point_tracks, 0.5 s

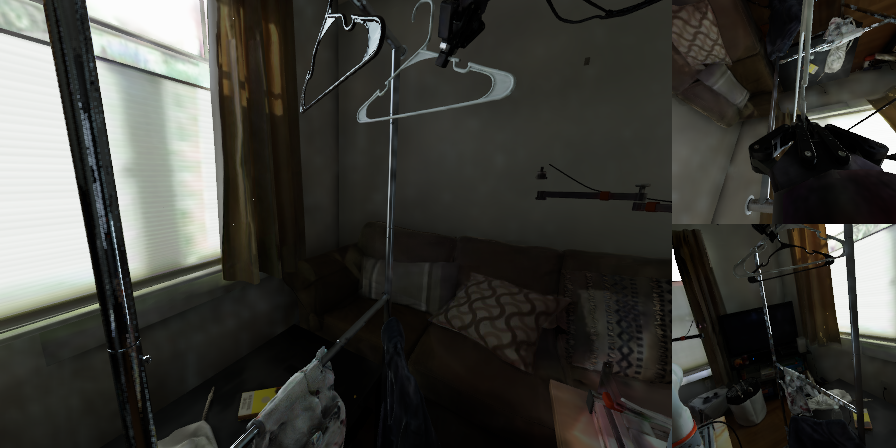R 230 -352 535, -30 76 58, -81 12 -58, 7. Camera 802, -1 -98 -18
0: (478.5, -13.0, 0.466)
1: (446.7, 61.8, 0.543)
2: (439.6, 58.5, 0.527)

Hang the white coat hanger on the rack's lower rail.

0: (493.7, 4.7, 0.426)
1: (461.6, 83.9, 0.493)
2: (456.2, 81.7, 0.482)
